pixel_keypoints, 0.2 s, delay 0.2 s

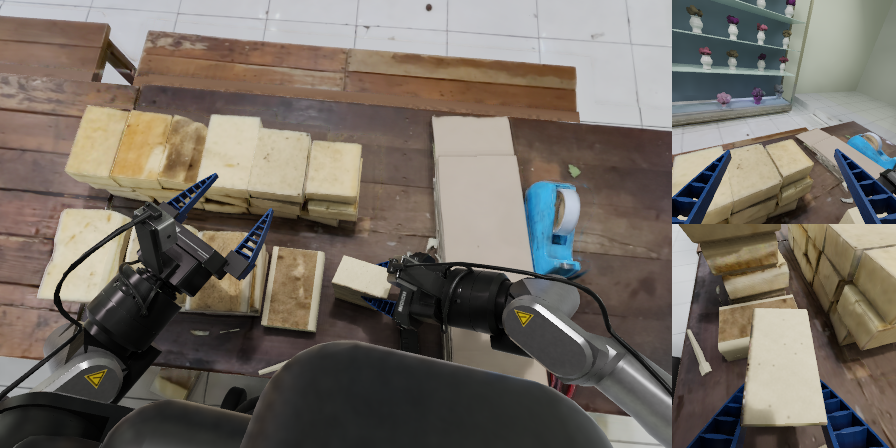R 64 103 776, -75 -4 66, 30 -91 29, 49. L -135 -34 623, 59 -75 29, 80 50 -34, 100. Camera 883, 0 -30 -95

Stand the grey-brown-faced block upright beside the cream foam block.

R599602501530623498542556503 L344564500
